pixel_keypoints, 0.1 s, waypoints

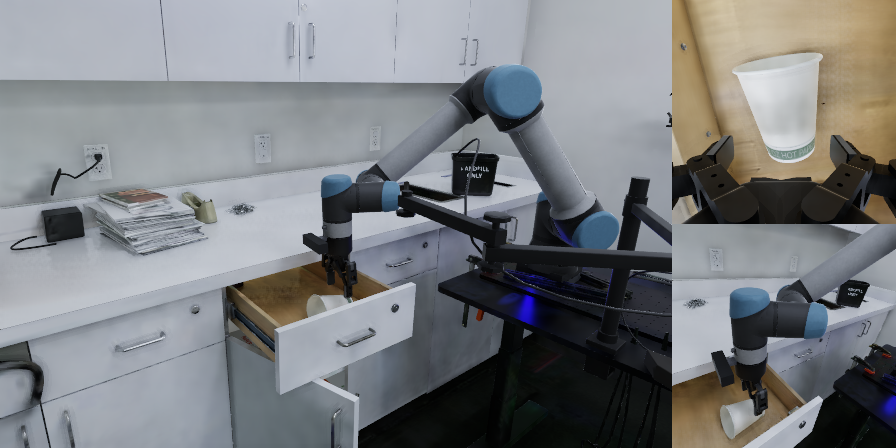R 9 171 1216, 3 95 32, -50 -26 83, 85. Camera 457, 1 -95 -30

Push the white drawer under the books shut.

R504526493514604487497578497
